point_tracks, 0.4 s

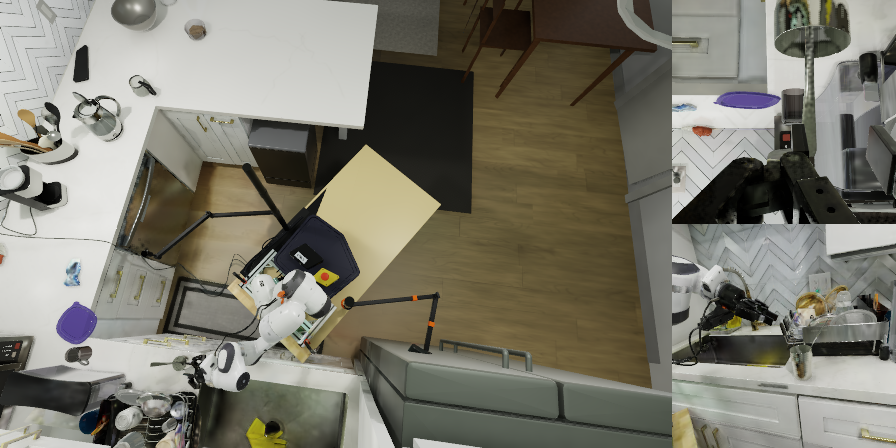R -644 628 1467, -85 7 52, -9 96 -28, 40. Camera 1781, 0 -28 -96
0: (205.5, 373.2, 1.404)
1: (189.0, 361.4, 1.475)
2: (186.0, 376.3, 1.458)

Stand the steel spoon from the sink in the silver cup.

done
